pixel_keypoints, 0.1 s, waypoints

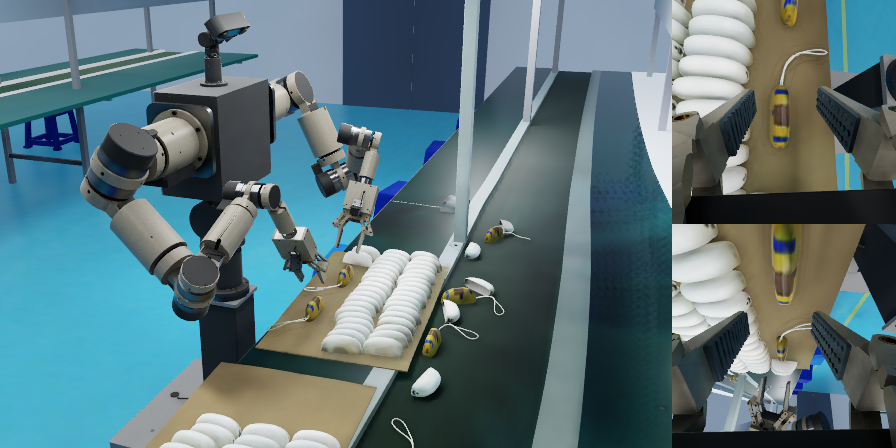R -59 135 1845, 27 63 73, -93 -3 37, 52. L 32 64 2033, -26 95 -16, -95 -23 20, 51. Camera 861, 0 -94 -34

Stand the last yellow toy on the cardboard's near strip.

R462537500492581499463579501 L530480494509540491537547499
